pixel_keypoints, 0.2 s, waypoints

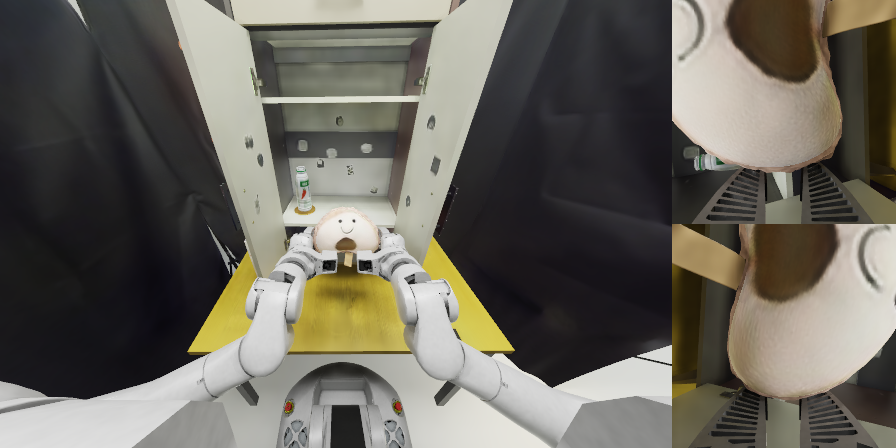R 147 42 640, 1 -27 96, -9 -96 -27, 40. L -82 41 646, 5 -27 96, -8 96 27, 41. Base. Camera 755, -1 -84 -54

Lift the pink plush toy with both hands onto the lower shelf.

R555519474545512476545491480 L470518476476515483478484478 B500500500
